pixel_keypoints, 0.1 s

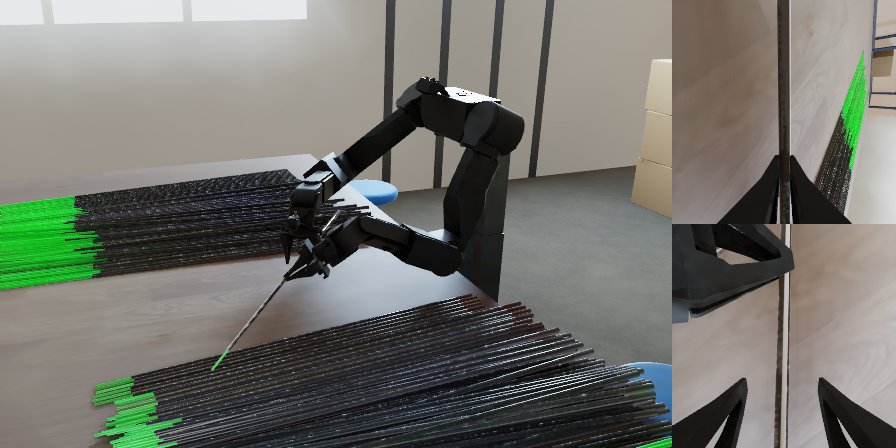R -100 98 1772, -12 98 -16, -97 -8 22, 56. L -119 132 1680, -82 54 16, -56 -82 -14, 8. Camera 805, 0 -94 -34

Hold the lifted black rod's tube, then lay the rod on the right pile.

R469490500469557502455554499 L492540500451573500455582500
